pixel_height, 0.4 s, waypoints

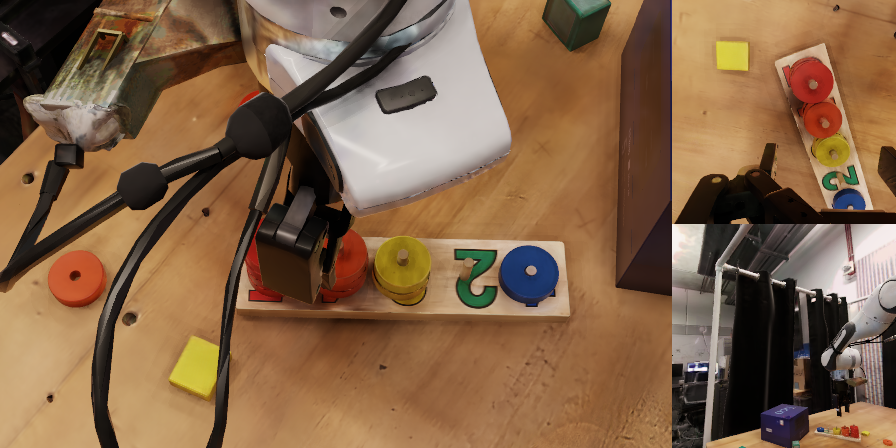R 3 476 245, 0 100 0, 39 0 92, 71. Camera 581, 0 89 45, 100 0 0

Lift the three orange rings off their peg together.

R344247054500502500485
